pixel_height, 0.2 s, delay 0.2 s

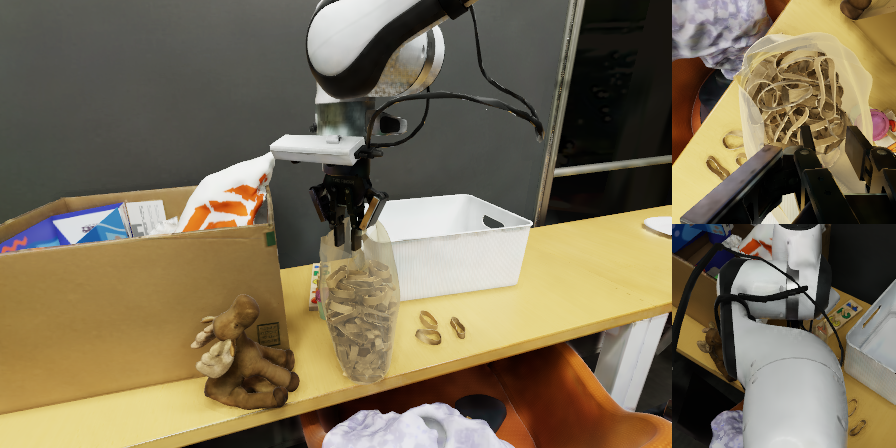R 11 211 508, -1 100 -1, -81 0 59, 30. Camera 427, -1 34 94, 100 4 0

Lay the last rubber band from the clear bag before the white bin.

R344251194501502500499
